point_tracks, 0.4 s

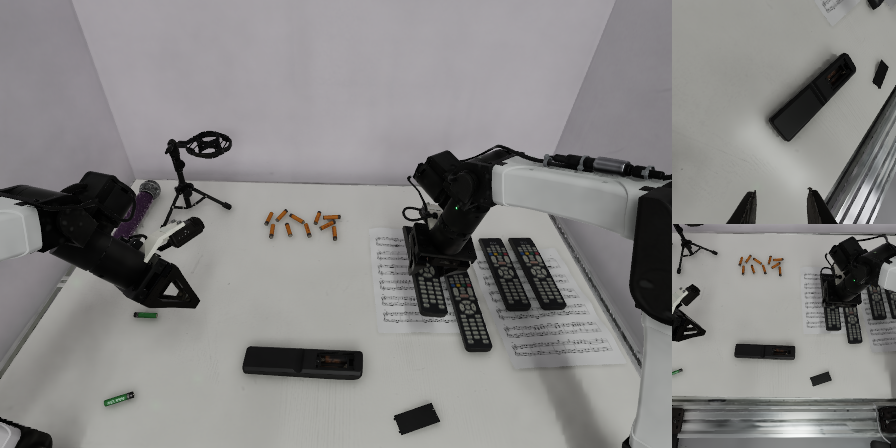R 165 84 765, -20 63 75, -98 -12 -16, 48. L -233 116 651, 62 54 58, 64 9 -76, 33. Camera 670, 2 -76 -65
0: (452.7, 229.3, 0.676)
1: (443.4, 272.0, 0.771)
2: (408.2, 268.2, 0.760)
10: (115.3, 260.9, 0.581)
11: (192.6, 302.2, 0.631)
12: (180.3, 294.5, 0.671)

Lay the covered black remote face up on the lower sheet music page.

0: (448.5, 258.5, 0.711)
1: (449.2, 299.8, 0.796)
2: (420.0, 299.8, 0.794)
10: (80.6, 296.0, 0.563)
11: (152.9, 343.0, 0.623)
12: (145.8, 323.3, 0.661)
